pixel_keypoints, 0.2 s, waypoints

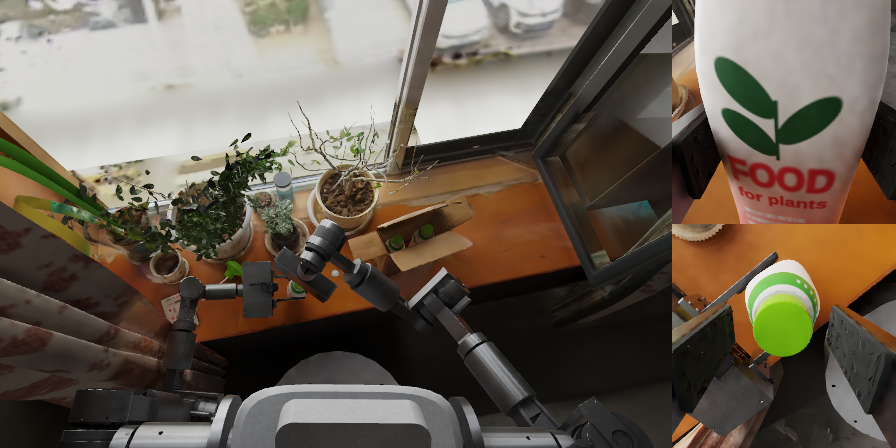R -103 171 1139, -17 29 94, 81 59 -3, 52. L -113 198 1232, 96 0 29, 8 96 -27, 57. Camera 1309, 1 -42 -91

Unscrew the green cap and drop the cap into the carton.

R468578500460583499468594501 L425598500465604504463585496
